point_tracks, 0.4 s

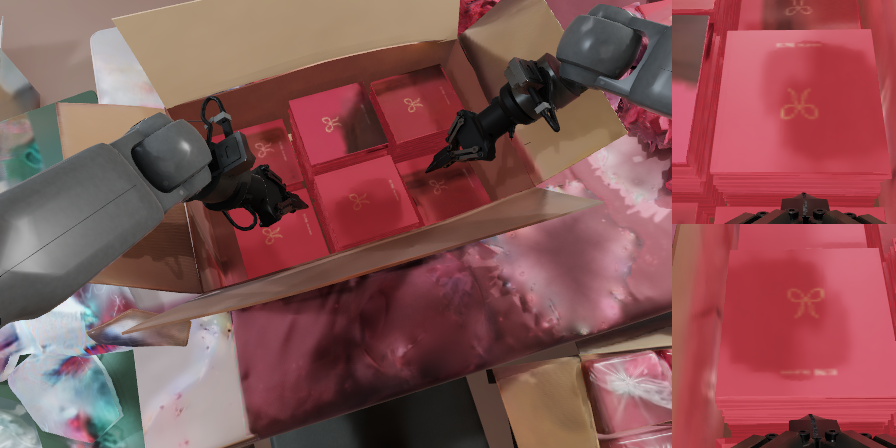R 160 -92 827, -59 46 66, -32 -89 33, 0. L -51 -28 792, 52 13 84, 32 89 -33, 0. Camera 910, 4 -36 -93
0: (484.7, 128.7, 0.748)
1: (431.6, 175.2, 0.824)
2: (427.1, 165.3, 0.831)
10: (256.5, 193.4, 0.691)
11: (306.5, 212.1, 0.788)
12: (302.9, 201.5, 0.795)

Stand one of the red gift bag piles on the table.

0: (472.1, 146.8, 0.783)
1: (420.6, 186.0, 0.863)
2: (416.6, 176.1, 0.868)
10: (268.0, 202.1, 0.734)
11: (314.1, 218.9, 0.831)
12: (310.6, 208.8, 0.838)
